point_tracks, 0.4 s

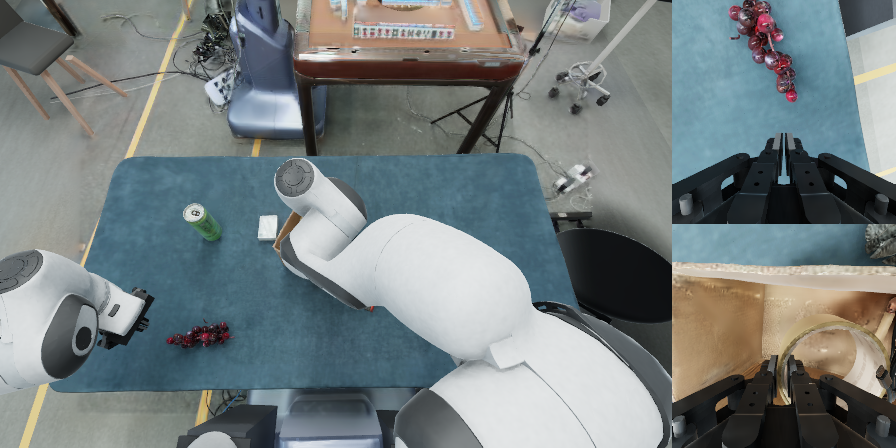R -43 -35 825, 8 13 99, -34 94 -10, 8. L -442 226 681, -4 50 86, -28 82 -49, 4. Camera 862, 0 -40 -91
0: (313.6, 202.4, 0.706)
1: (322.1, 206.4, 0.826)
2: (318.6, 216.0, 0.823)
10: (107.9, 310.5, 0.578)
11: (137.1, 329.4, 0.675)
12: (143.5, 318.8, 0.687)

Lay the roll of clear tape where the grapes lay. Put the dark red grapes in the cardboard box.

0: (313.7, 202.3, 0.706)
1: (321.7, 207.7, 0.826)
2: (319.2, 214.6, 0.824)
10: (155.4, 301.7, 0.606)
11: (181.2, 340.2, 0.676)
12: (185.3, 305.7, 0.726)
